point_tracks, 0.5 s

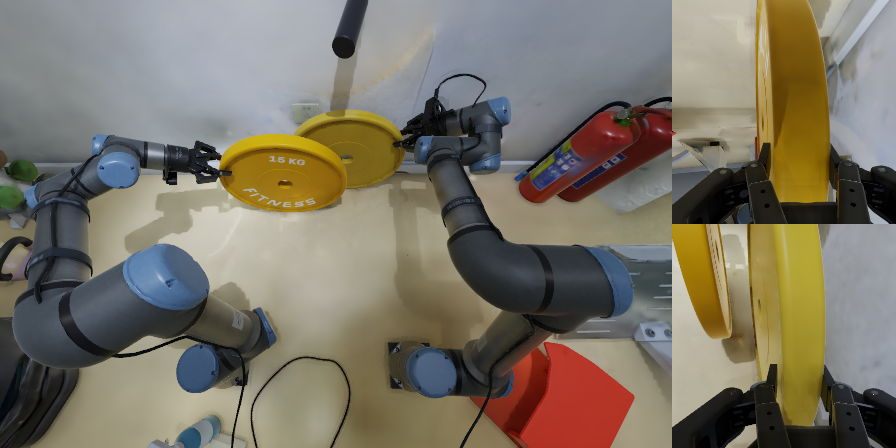R 209 -287 909, -73 2 68, 22 -94 26, 37. L -350 -186 866, 80 2 61, -21 -93 30, 48. Camera 1026, -1 -40 -92
0: (432.3, 130.1, 0.827)
1: (396.4, 146.6, 0.901)
2: (399.0, 132.1, 0.916)
10: (185.2, 160.2, 0.793)
11: (226.6, 157.2, 0.876)
12: (228.4, 175.4, 0.856)

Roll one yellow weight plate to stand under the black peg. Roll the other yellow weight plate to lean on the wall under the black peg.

0: (433.8, 133.2, 0.839)
1: (398.3, 144.8, 0.914)
2: (399.4, 138.5, 0.921)
10: (185.3, 160.2, 0.793)
11: (227.2, 162.3, 0.870)
12: (228.0, 169.9, 0.862)
